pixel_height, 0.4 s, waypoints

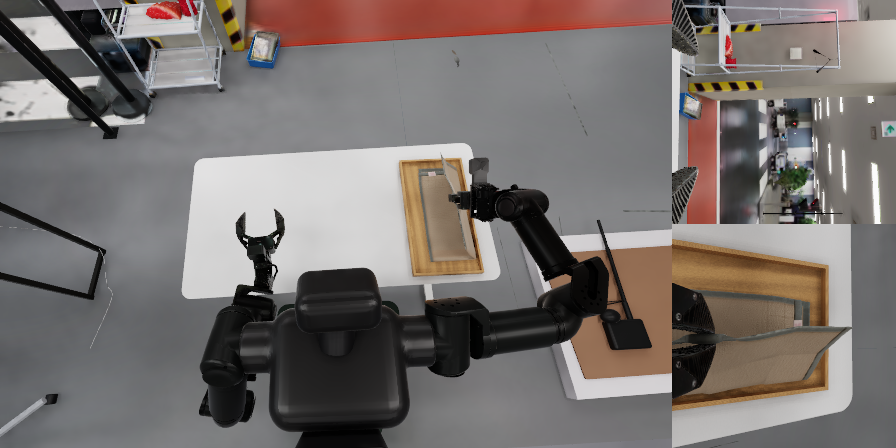R 407 1082 513, -1 87 49, 100 -1 3, 9. L -272 1031 459, -13 -4 99, 99 3 14, 94. Camera 1255, -1 93 36, 100 1 0

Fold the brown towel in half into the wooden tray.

R438203130500499501491
